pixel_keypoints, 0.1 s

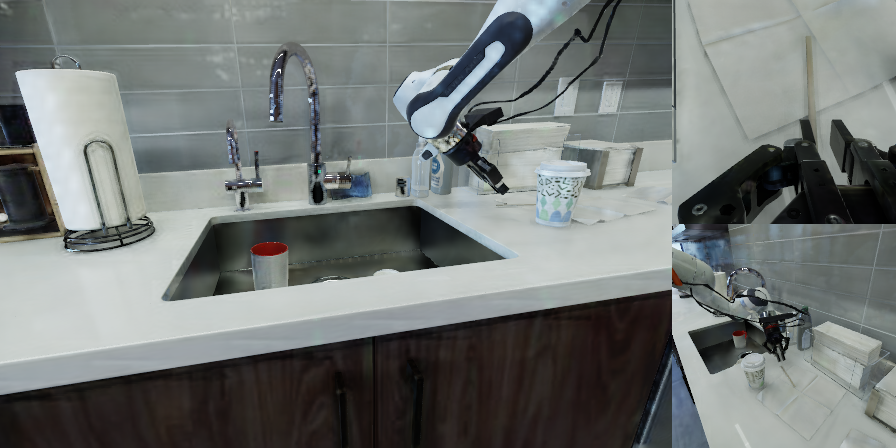R 401 -88 790, 74 65 18, -4 31 -95, 20. Camera 231, -4 -95 -32

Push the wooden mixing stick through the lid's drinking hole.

R633401503662449502669455503
